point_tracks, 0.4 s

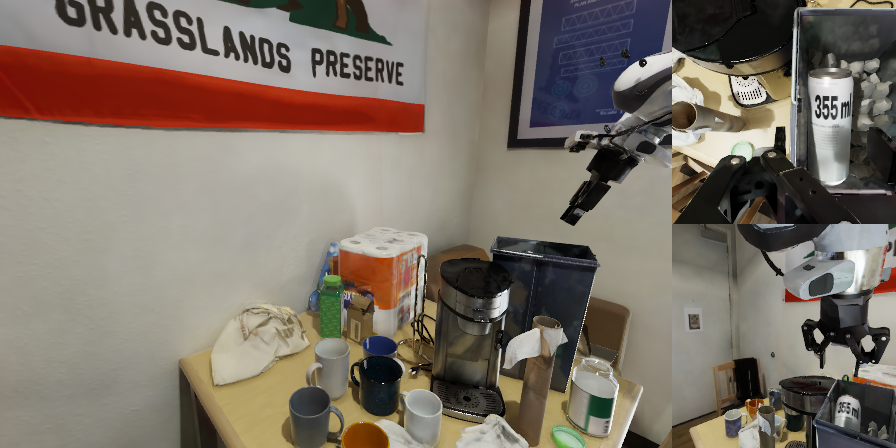R 539 -9 755, -43 84 32, 46 -10 88, 59. Camera 600, 0 -98 -22
0: (604.2, 174.0, 0.717)
1: (571.3, 221.8, 0.720)
2: (565.5, 218.7, 0.790)

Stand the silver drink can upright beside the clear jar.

0: (547.2, 189.1, 0.818)
1: (532.1, 234.4, 0.795)
2: (527.2, 234.0, 0.868)
